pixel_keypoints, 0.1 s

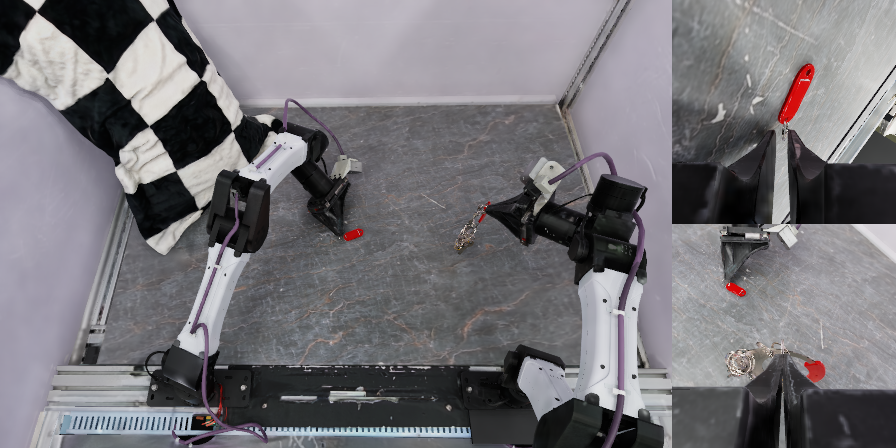R 277 -27 821, -74 -40 55, 61 -75 27, 1. L 8 10 1080, 63 67 39, 56 -4 -83, 7. Camera 963, -3 -49 -87

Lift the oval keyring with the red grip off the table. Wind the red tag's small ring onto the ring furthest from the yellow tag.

R723519500654482501658473499 L471453499507507502502507496
